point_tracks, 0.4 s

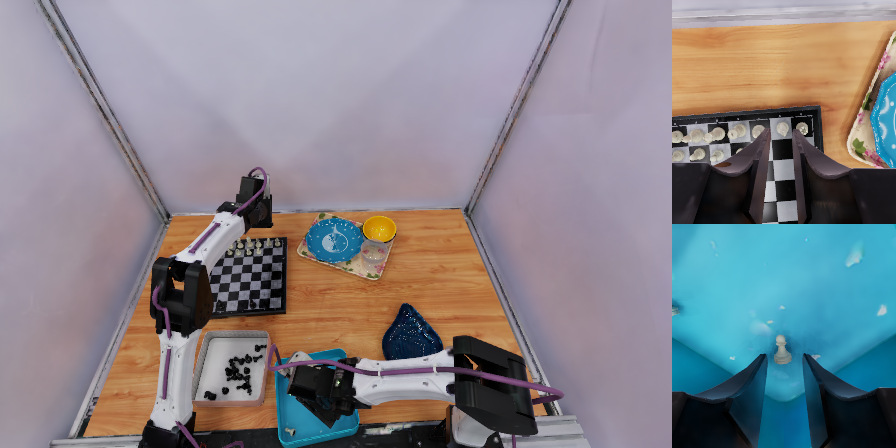R -15 436 763, -26 50 83, 56 -62 55, 32. L -229 -11 1021, -1 -10 99, 100 1 1, 20. Camera 886, 1 -67 -74
0: (343.7, 404.9, 0.664)
1: (323.3, 417.0, 0.749)
2: (335.9, 396.5, 0.778)
10: (255.3, 224.5, 0.901)
11: (270.5, 220.6, 1.021)
12: (258.1, 220.5, 1.020)

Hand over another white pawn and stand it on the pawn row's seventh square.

0: (344.7, 406.4, 0.667)
1: (323.2, 418.5, 0.750)
2: (335.8, 397.6, 0.780)
10: (255.3, 224.6, 0.901)
11: (270.6, 220.6, 1.021)
12: (258.1, 220.5, 1.020)
